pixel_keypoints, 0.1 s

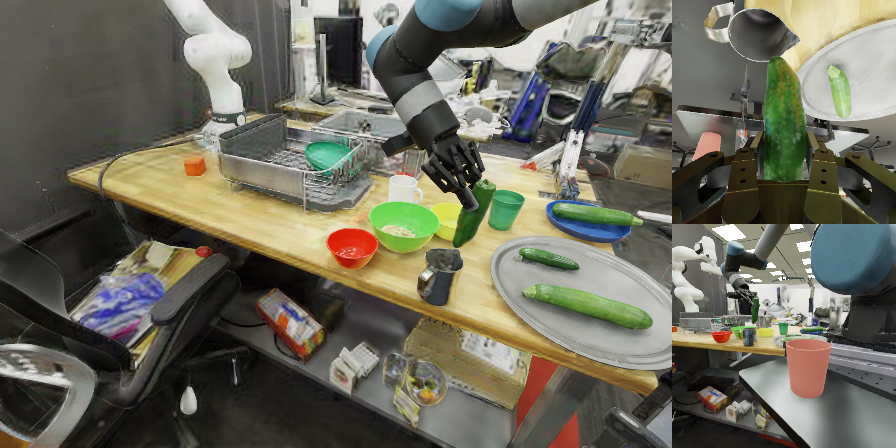R 225 -46 528, 49 87 -7, 73 -36 58, 33. Camera 454, 2 -84 -54

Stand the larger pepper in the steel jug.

R591363482625461500632456464
